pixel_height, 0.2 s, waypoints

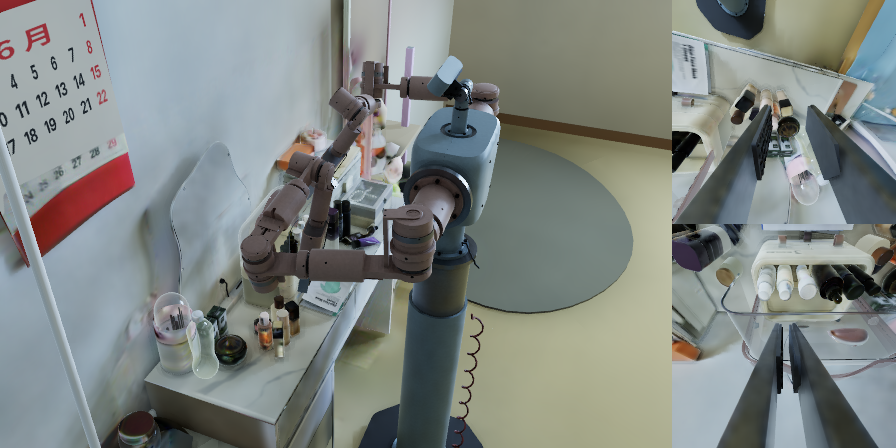R -87 1004 1632, -48 86 17, -34 -1 -94, 5. L -85 1081 1294, -19 97 -14, -14 -17 -98, 31. Camera 1335, 0 56 83, 100 0 0

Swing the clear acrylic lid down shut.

R311197320500500499499 L304284255500500500498
